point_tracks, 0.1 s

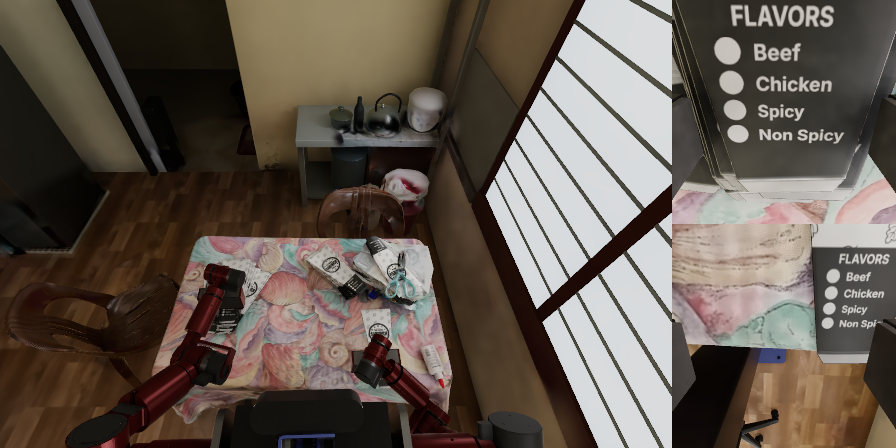R 121 499 1134, -2 62 78, 100 -3 5, 73. L -417 339 1284, -4 66 75, 100 -2 7, 73. Camera 1258, 2 -64 -76
0: (375.3, 359.5, 1.040)
1: (357.9, 370.8, 1.132)
2: (385.0, 369.4, 1.136)
10: (221.2, 296.2, 1.194)
11: (240.3, 311.3, 1.288)
12: (215.7, 312.3, 1.281)

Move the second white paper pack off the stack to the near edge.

0: (375.3, 359.5, 1.040)
1: (358.2, 370.8, 1.132)
2: (384.9, 369.4, 1.136)
10: (221.3, 296.7, 1.196)
11: (240.1, 311.8, 1.289)
12: (215.9, 312.8, 1.282)
